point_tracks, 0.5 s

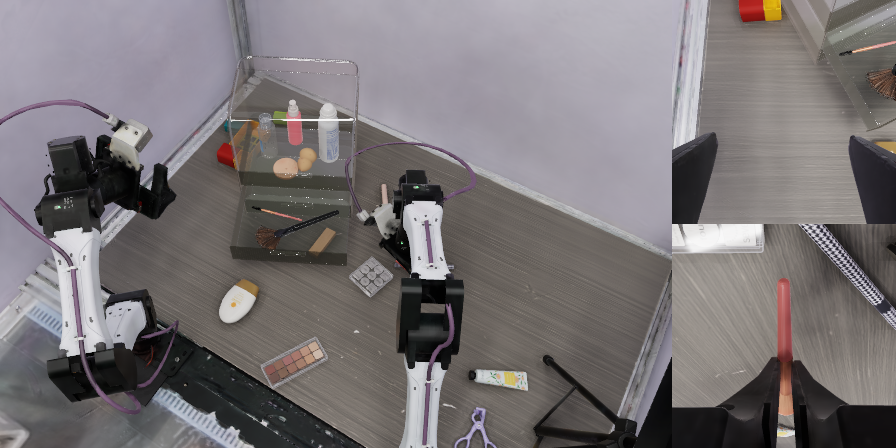R 168 107 1306, -2 52 86, 72 -59 37, 8. L -342 -75 1170, 44 -36 82, 86 44 -27, 89. Camera 1215, 0 -54 -84
0: (425.3, 247.4, 1.203)
1: (412.5, 279.9, 1.301)
2: (421.7, 271.5, 1.311)
10: (103.1, 204.7, 1.071)
11: (174.5, 195.8, 1.156)
12: (128.7, 171.0, 1.185)

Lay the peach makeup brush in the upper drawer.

0: (411.6, 238.4, 1.166)
1: (391.6, 266.4, 1.267)
2: (400.3, 263.3, 1.274)
10: (103.0, 204.7, 1.072)
11: (174.4, 195.8, 1.156)
12: (128.8, 171.0, 1.185)
